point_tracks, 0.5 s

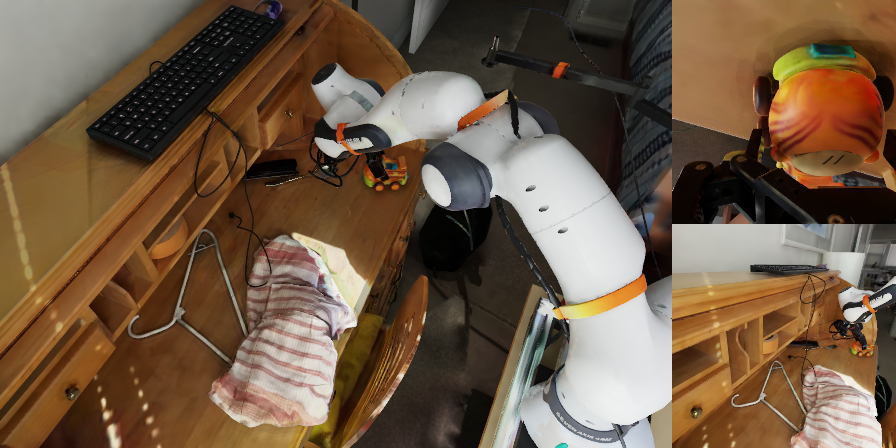R 130 -154 1290, 46 52 72, -7 -79 61, 89. Camera 963, 0 -62 -79
0: (365.6, 138.8, 1.204)
1: (386.8, 182.1, 1.257)
2: (381.4, 153.3, 1.324)

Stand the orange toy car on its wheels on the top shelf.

0: (365.2, 139.1, 1.204)
1: (384.8, 175.3, 1.274)
2: (382.0, 160.6, 1.308)
